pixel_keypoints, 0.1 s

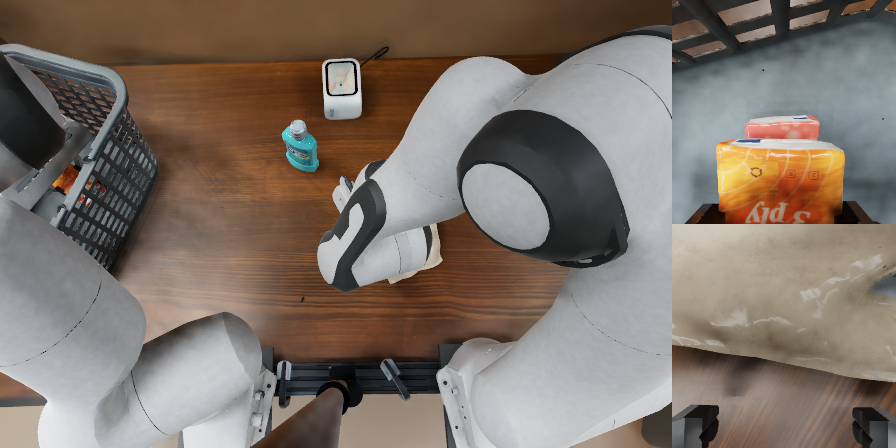R 46 35 903, -11 38 92, 45 84 -30, 78. L -554 -93 878, 16 40 90, 50 -82 27, 48. Camera 896, -1 -32 -95

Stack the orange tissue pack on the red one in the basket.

R531491501511495501532553501 L193389515248420512229454514
